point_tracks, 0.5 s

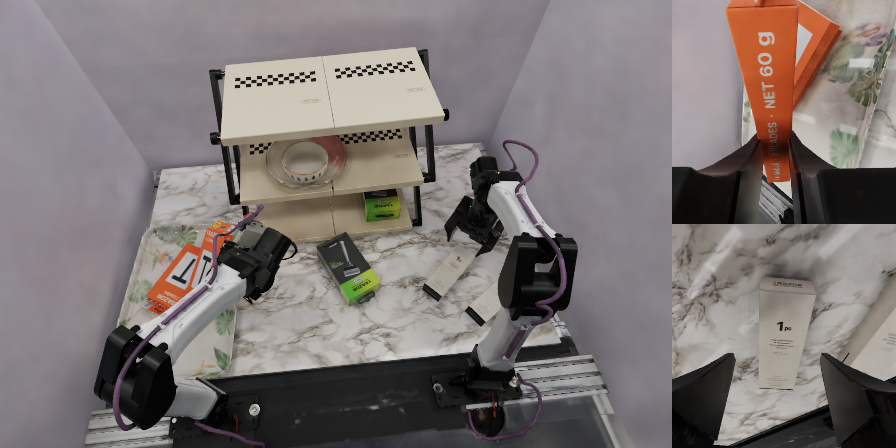R 342 52 994, 12 44 89, 80 49 -35, 73. L -285 117 889, -67 -14 73, 69 27 68, 18. Camera 962, -2 -55 -83
0: (474.9, 223.2, 0.887)
1: (449.6, 234.8, 1.010)
2: (482.0, 252.6, 0.977)
10: (239.7, 287.1, 0.801)
11: (222.6, 275.0, 0.902)
12: (207.9, 272.1, 0.876)

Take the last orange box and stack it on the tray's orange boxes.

0: (479.9, 222.2, 0.895)
1: (451.2, 237.7, 1.013)
2: (481.9, 258.6, 0.975)
10: (231.4, 281.0, 0.845)
11: (197.1, 269.9, 0.909)
12: (192.3, 265.9, 0.893)
